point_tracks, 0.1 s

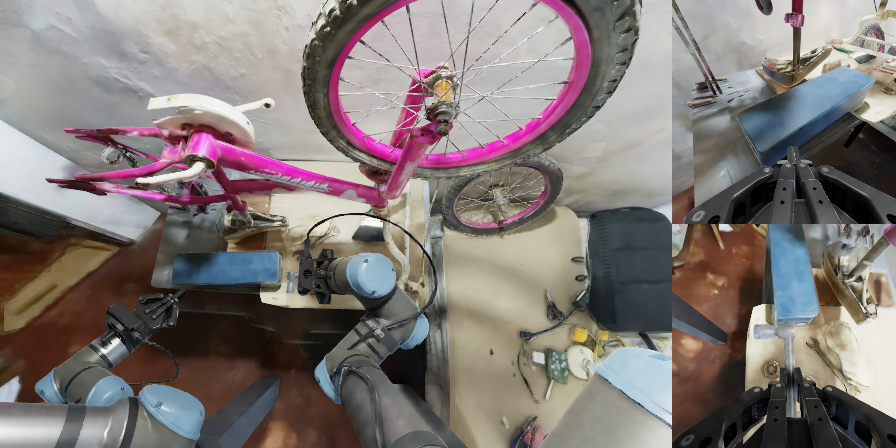R -54 135 800, -40 15 90, 6 -98 19, 13. L -432 195 854, 48 -49 73, 82 54 -18, 0. Camera 923, -2 -28 -96
0: (333.4, 276.2, 0.692)
1: (314.9, 282.4, 0.797)
2: (315.8, 269.6, 0.803)
10: (139.9, 325.6, 0.767)
11: (183.3, 296.3, 0.853)
12: (178.0, 292.1, 0.856)

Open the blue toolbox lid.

0: (333.1, 283.2, 0.689)
1: (314.7, 280.2, 0.798)
2: (316.2, 272.6, 0.801)
10: (143.9, 324.6, 0.781)
11: (186.2, 295.8, 0.867)
12: (180.9, 291.6, 0.870)
